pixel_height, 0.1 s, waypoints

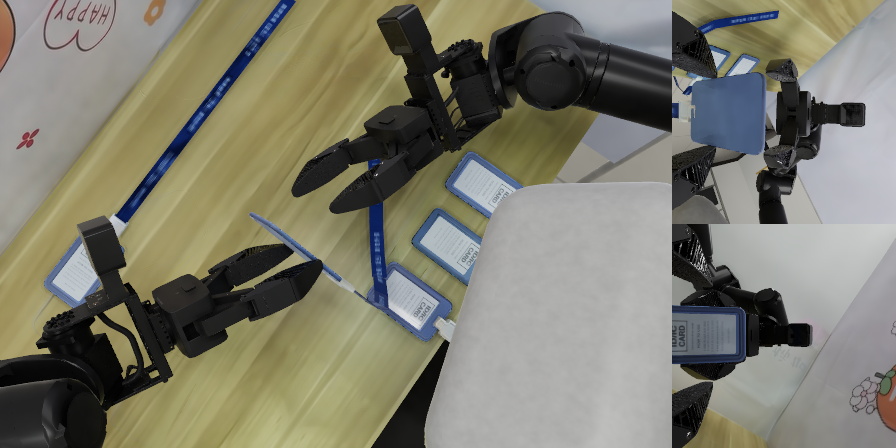R -31 753 138, -78 -19 -60, -46 82 34, 91. L -35 774 84, 84 28 46, 46 -82 -33, 68. Camera 1020, 0 99 15, 100 0 0

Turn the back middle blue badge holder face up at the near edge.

R293226266501500500491 L304256246500499500489
